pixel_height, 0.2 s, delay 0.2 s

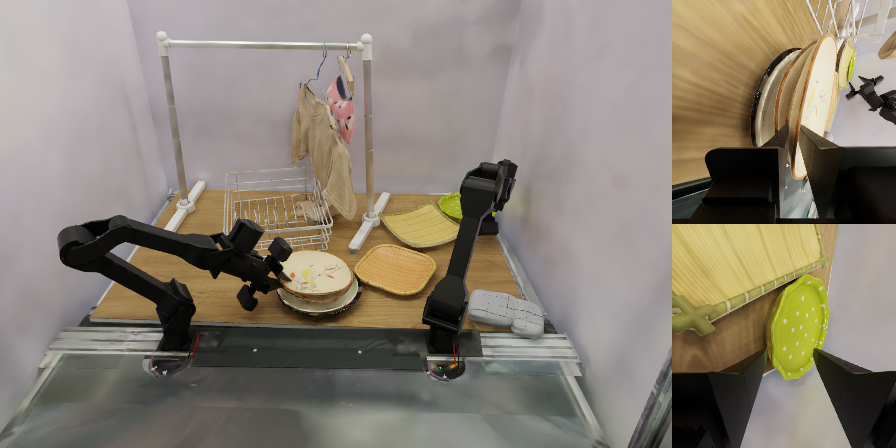R 451 762 1330, -5 69 72, -3 -72 69, 53. L -127 754 959, 66 64 38, 56 -77 31, 7. Camera 822, 0 52 85, 100 0 0

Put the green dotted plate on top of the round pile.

R479212056500498499501 L286283066499500501493
